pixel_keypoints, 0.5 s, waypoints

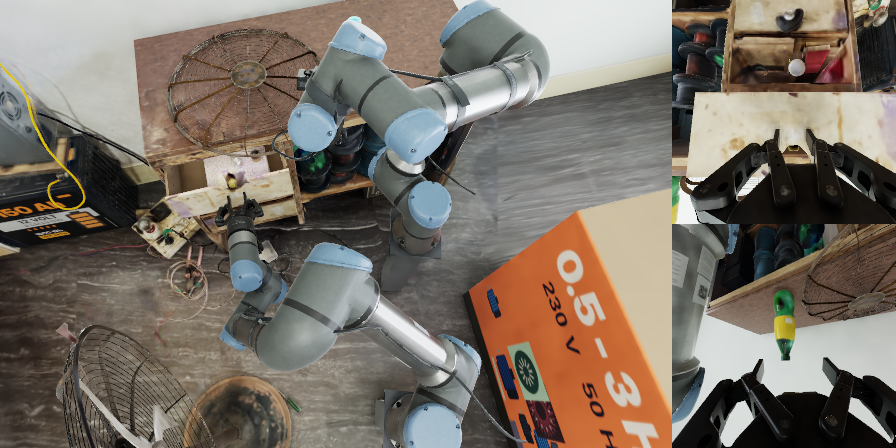R 5 -331 846, 14 -59 79, -99 -15 7, 88. L -298 -77 1161, -25 -69 68, -96 24 -11, 43. Camera 1499, 0 -39 -92

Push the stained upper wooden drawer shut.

R494301500525280500480271500 L400460533389426531405420530
